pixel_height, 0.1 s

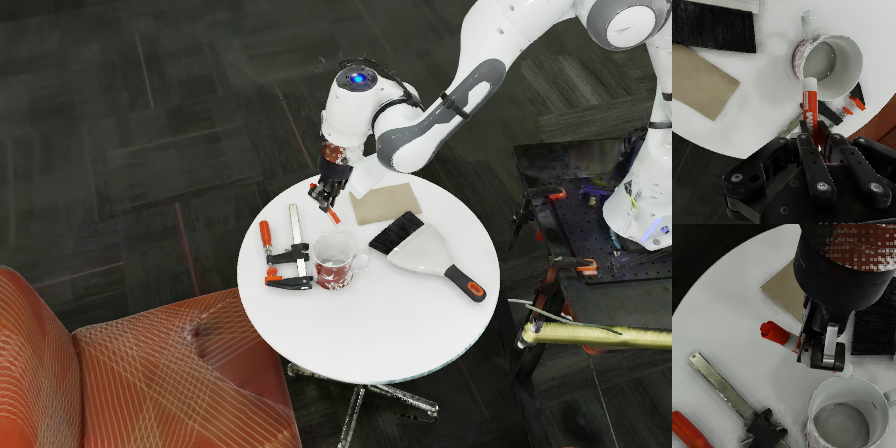R -26 1004 882, -17 99 3, -62 -8 -78, 16. Camera 1173, -1 77 64, 100 1 0

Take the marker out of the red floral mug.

R327196165483520488484
